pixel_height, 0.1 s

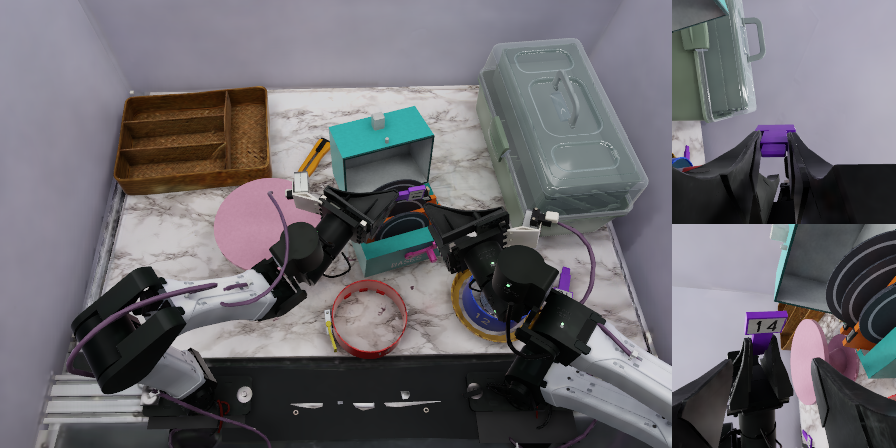R 161 685 388, -29 13 95, 28 96 -4, 62. L 78 691 431, 59 -12 79, -2 -99 -13, 20. Camera 956, -1 88 48, 100 1 0

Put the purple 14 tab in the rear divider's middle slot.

R438205283507510512501 L391190264484494485481
